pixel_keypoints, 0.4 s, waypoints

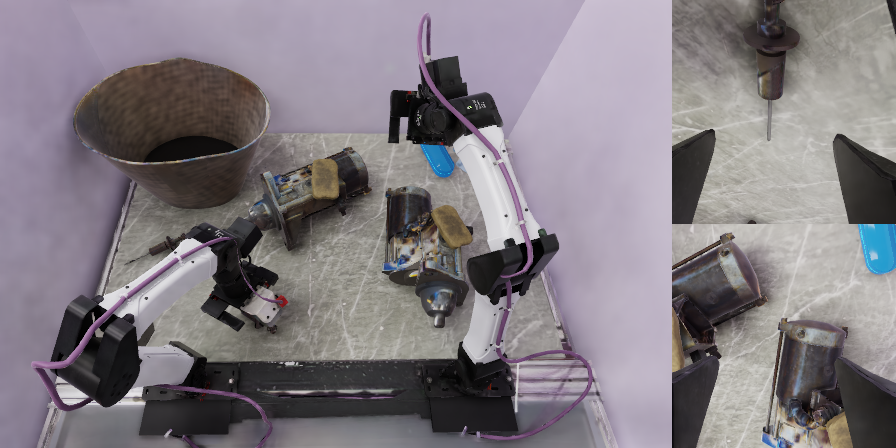R 166 -190 878, -12 -23 97, 99 1 12, 88. L -220 173 915, 15 63 76, -51 71 -49, 88. Camera 960, 3 -52 -86

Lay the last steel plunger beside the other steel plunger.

R595371500551368500601371500 L387576508393645511421593504
